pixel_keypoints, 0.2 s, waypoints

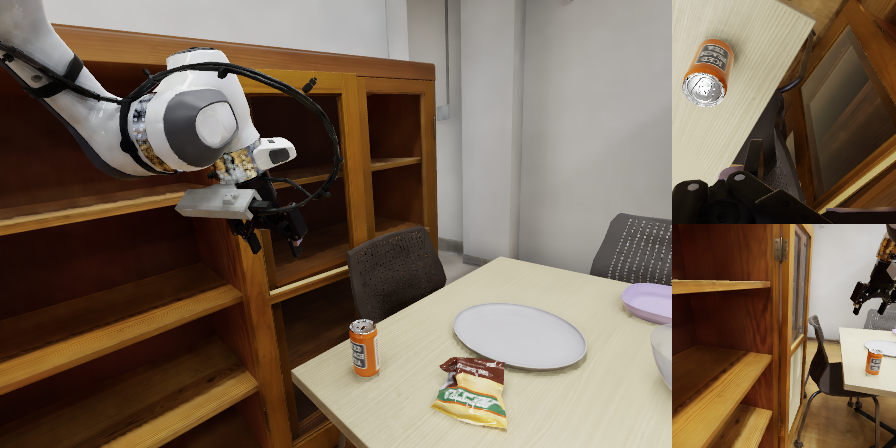R -109 55 615, 23 82 53, -90 -3 44, 87. Camera 466, -10 -97 -23

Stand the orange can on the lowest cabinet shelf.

R453516513501593511454584518
